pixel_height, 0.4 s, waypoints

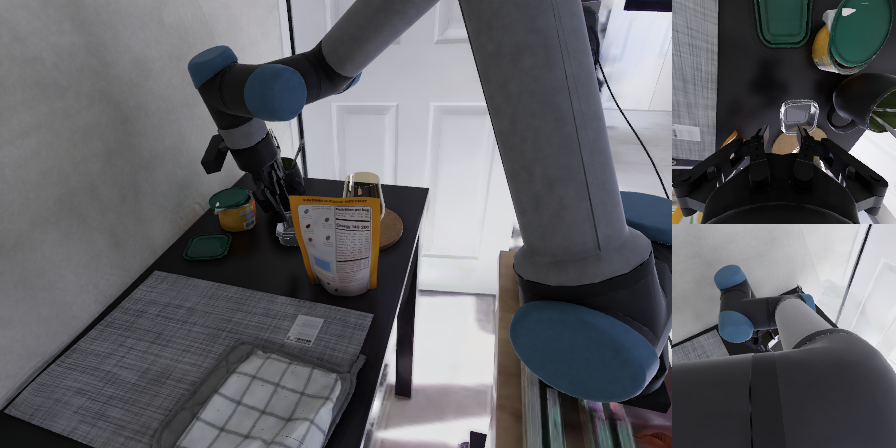R -130 431 750, 24 96 13, 3 -14 99, 45. Camera 536, -3 54 84, 100 6 0

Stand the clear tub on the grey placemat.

R294236031500501500493
